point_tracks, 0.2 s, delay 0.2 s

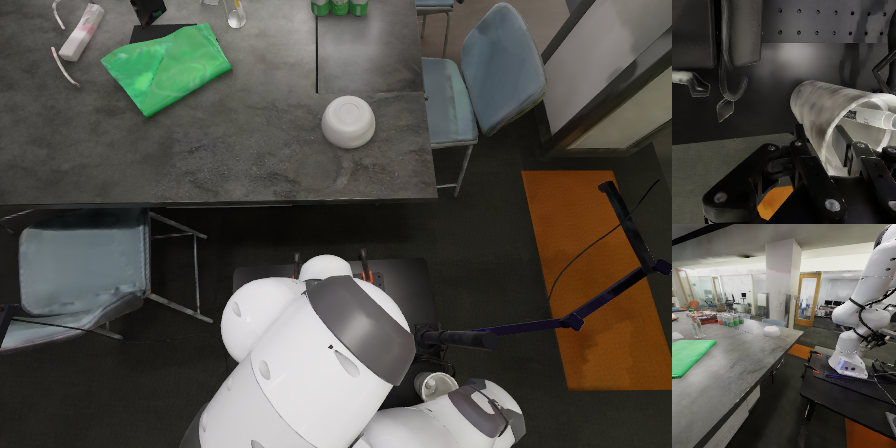R 249 446 786, -1 8 100, -4 -100 8, 32. Camera 903, 0 -31 -95
0: (460.1, 440.4, 0.667)
1: (441.4, 423.2, 0.784)
2: (440.1, 400.4, 0.789)

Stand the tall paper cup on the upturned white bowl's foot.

0: (459.2, 437.4, 0.675)
1: (440.6, 414.2, 0.793)
2: (440.2, 405.5, 0.795)
